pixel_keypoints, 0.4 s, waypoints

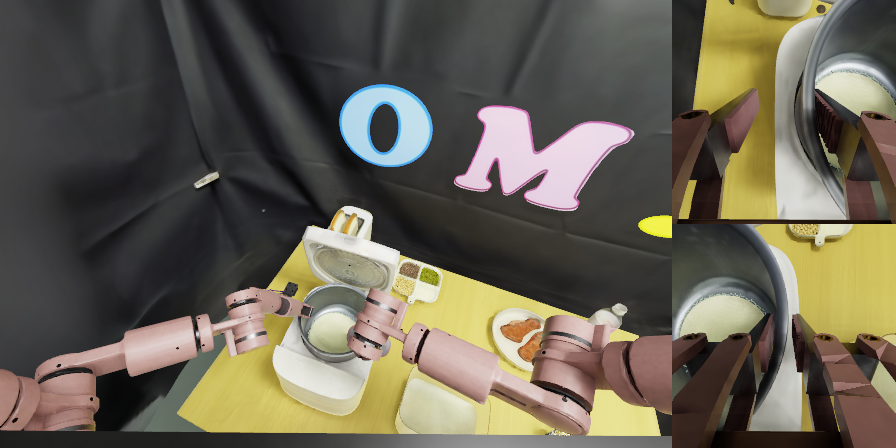R 92 285 823, 14 27 95, 93 29 -22, 17. L -101 229 887, 21 28 94, 92 26 -29, 45. Base. Camera 975, 0 -70 -71

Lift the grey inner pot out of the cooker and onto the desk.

R533668504531661501538666505 L448620501472628504455618500 B500500496
